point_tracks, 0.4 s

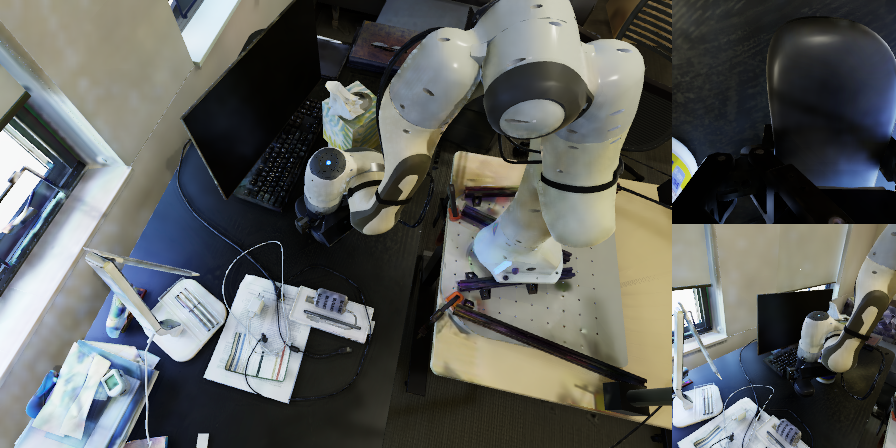R -49 -6 1056, -10 32 94, -77 57 -28, 69. Camera 1015, 0 -45 -89
0: (321.1, 205.7, 0.943)
1: (330.9, 212.7, 1.068)
2: (305.7, 230.9, 1.043)

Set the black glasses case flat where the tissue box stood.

0: (315.6, 213.0, 0.986)
1: (319.6, 222.4, 1.106)
2: (306.3, 232.4, 1.091)
